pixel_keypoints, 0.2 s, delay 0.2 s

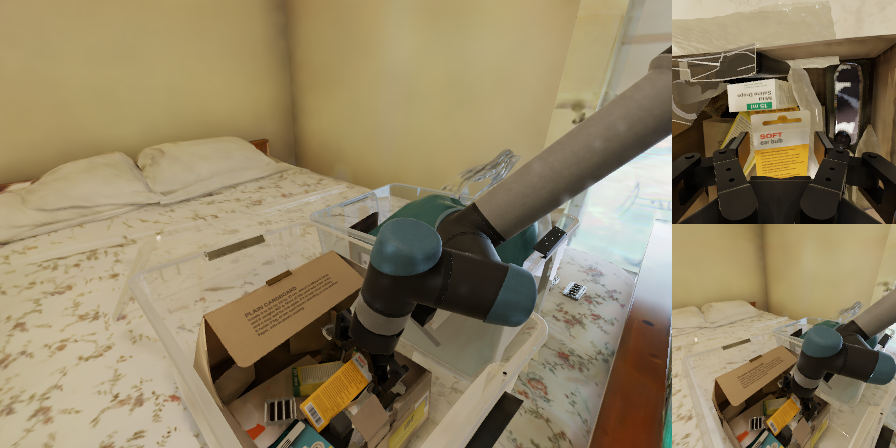R 41 249 555, -15 79 59, 65 53 -54, 57. Camera 561, -1 -91 -42

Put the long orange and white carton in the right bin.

R539654500519710474528724528
